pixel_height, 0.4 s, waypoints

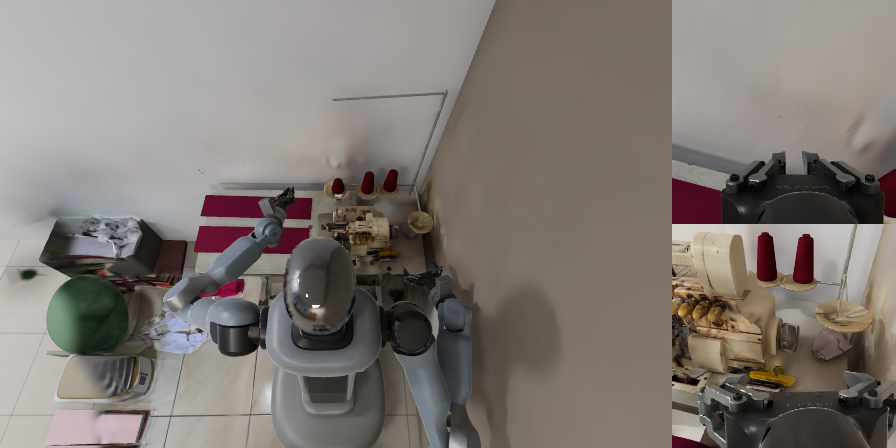R 317 1197 487, -20 57 80, 97 -3 26, 103. L -184 1195 832, 18 39 90, 93 -37 -2, 19. Camera 1378, 1 88 48, 100 -1 0

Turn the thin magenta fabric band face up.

done
